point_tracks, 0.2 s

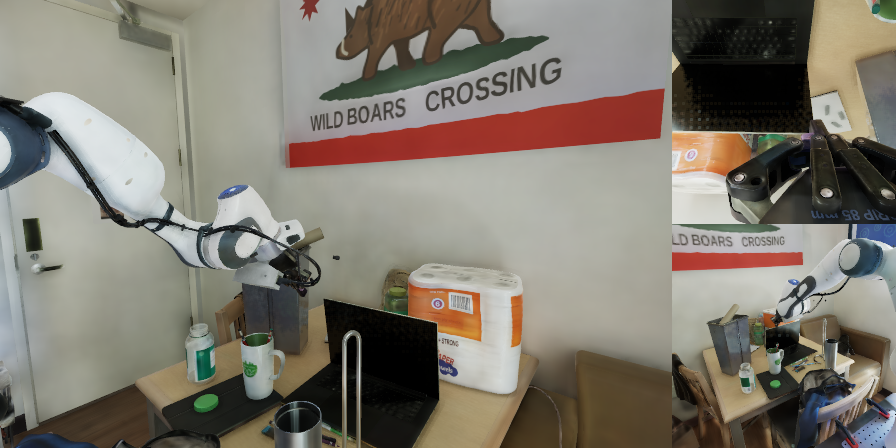R -91 182 891, 36 74 57, -82 -4 57, 0. Camera 569, -2 -99 -11
0: (281.8, 261.7, 0.823)
1: (305.0, 292.2, 0.886)
2: (299.3, 291.1, 0.897)

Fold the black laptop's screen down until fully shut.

0: (295.2, 262.9, 0.835)
1: (317.2, 291.0, 0.904)
2: (311.3, 289.8, 0.915)
